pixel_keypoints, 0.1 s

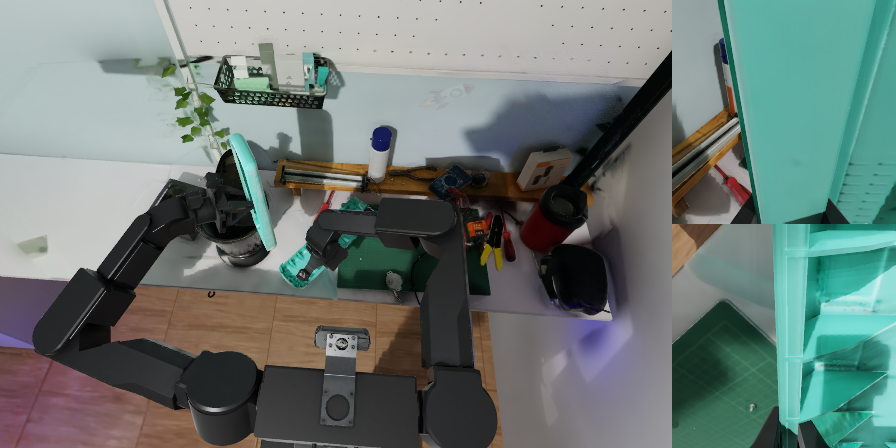R -13 103 1169, 13 38 91, -73 -58 35, 8. L -197 -56 952, 87 -23 42, 44 76 -48, 24. Camera 1149, 0 -50 -86

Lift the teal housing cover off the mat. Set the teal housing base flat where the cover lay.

R489532505497555507491549503 L364481500417469506415460494
